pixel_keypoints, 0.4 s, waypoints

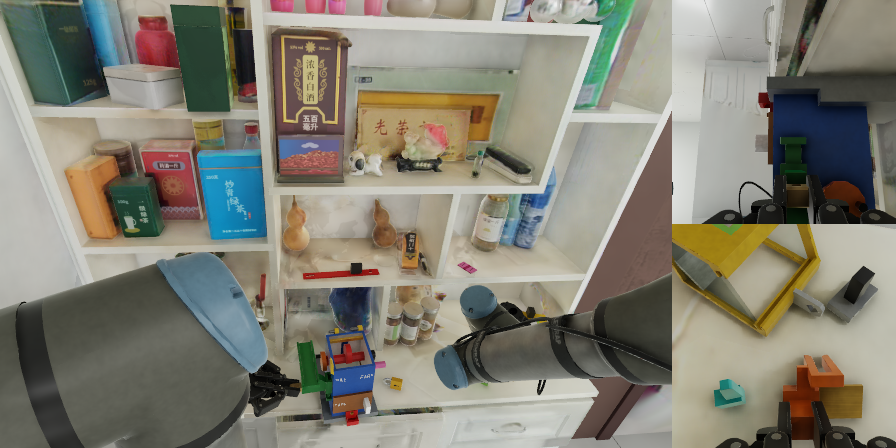R 444 368 970, 47 65 60, 37 47 -80, 17. L -93 359 789, 90 26 35, -19 -49 85, 16. Camera 817, 3 -87 -50

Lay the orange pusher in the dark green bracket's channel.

R655673500661699493667707507 L404739505457741496458753514
